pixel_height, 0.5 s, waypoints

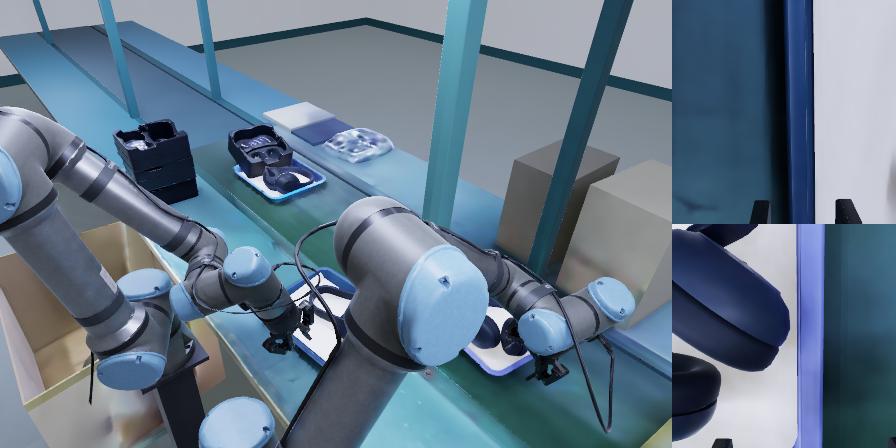R 405 837 688, -19 93 32, 47 38 -80, 75. L -80 823 731, 27 93 26, 66 -38 65, 34. Camera 905, 0 56 83, 100 0 0

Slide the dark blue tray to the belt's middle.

R520360075500500500513 L301342082500500500501
